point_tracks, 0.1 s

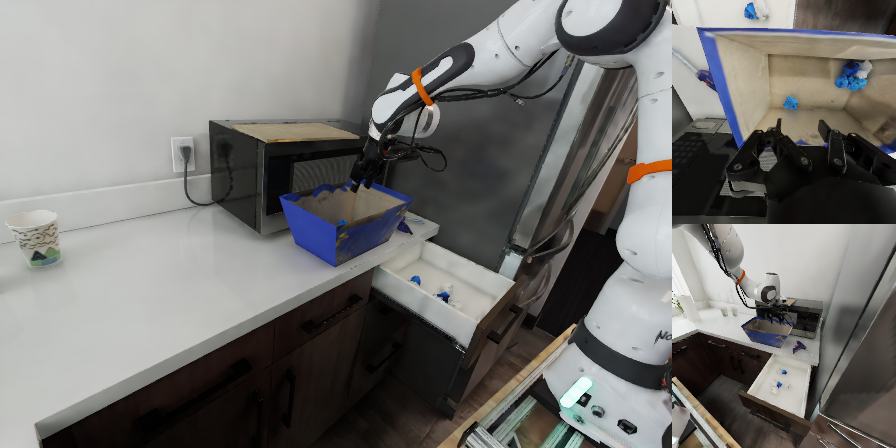R 78 -113 1023, -31 77 55, -65 25 -72, 67. Camera 496, 13 -90 -43
0: (375.4, 153.7, 0.957)
1: (369.0, 185.6, 1.054)
2: (352.3, 190.2, 0.992)

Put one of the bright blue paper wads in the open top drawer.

0: (371.5, 152.1, 0.966)
1: (366.2, 184.1, 1.062)
2: (349.0, 188.5, 1.001)
